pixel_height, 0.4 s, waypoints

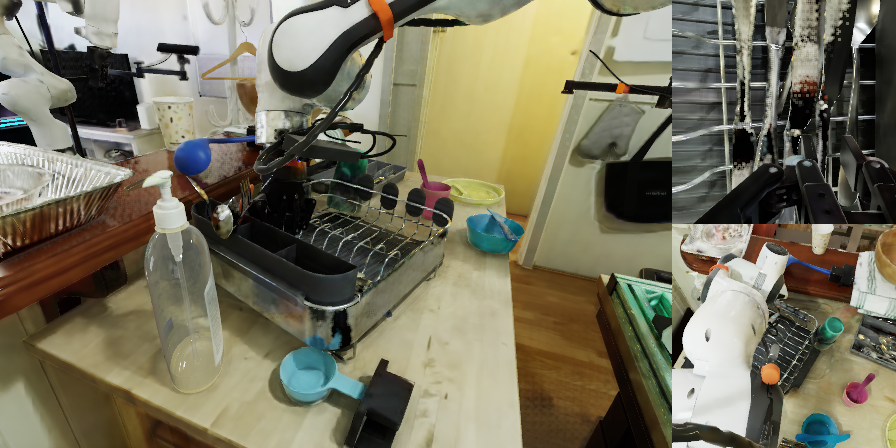R -76 298 498, 2 94 -34, -65 -25 -72, 21. Camera 380, 2 44 90, 100 -4 0

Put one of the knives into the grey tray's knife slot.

R282260069501499503499
